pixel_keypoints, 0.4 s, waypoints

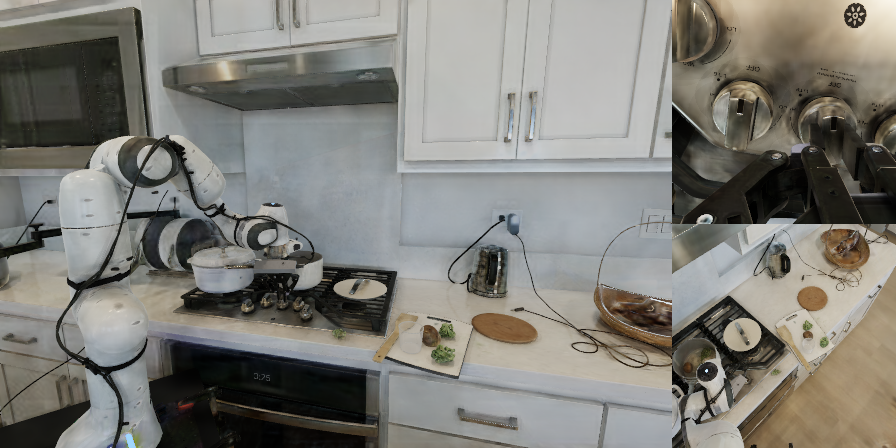R -192 263 1160, 4 95 31, -100 2 5, 15. Camera 515, -1 -98 -18

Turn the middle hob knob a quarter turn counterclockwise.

R443564500448608507445612493
